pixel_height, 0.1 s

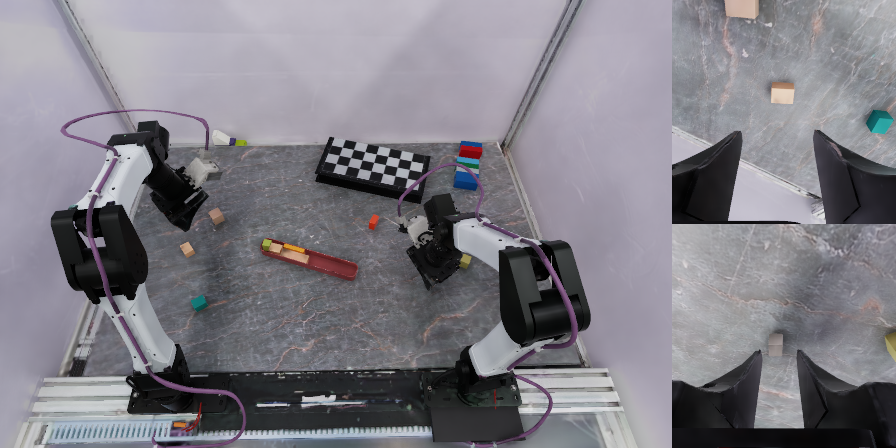R 236 879 443, -11 98 17, 84 0 55, 31. L -369 777 558, 18 97 17, 65 1 -76, 59. Camera 906, 0 82 57, 100 0 0

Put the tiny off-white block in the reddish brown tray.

R431281024500500500501 L182218130500500500499
